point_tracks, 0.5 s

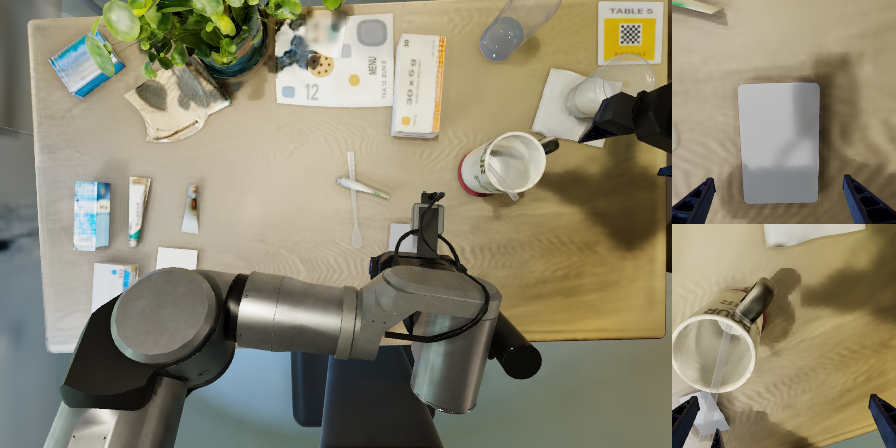R 347 -85 443, 2 -4 100, 93 38 0, 103. L 126 56 637, 4 -24 97, 100 8 -2, 77. Camera 699, -2 5 -100
0: (730.6, 132.8, 0.324)
1: (578.5, 133.7, 0.444)
2: (673.9, 172.5, 0.443)
10: (422.2, 284.4, 0.521)
11: (437.6, 258.8, 0.636)
12: (381.2, 254.4, 0.639)

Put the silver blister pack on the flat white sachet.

0: (730.7, 132.9, 0.324)
1: (578.3, 133.6, 0.444)
2: (674.3, 172.6, 0.443)
10: (421.5, 283.4, 0.529)
11: (436.9, 258.2, 0.644)
12: (380.9, 253.8, 0.646)
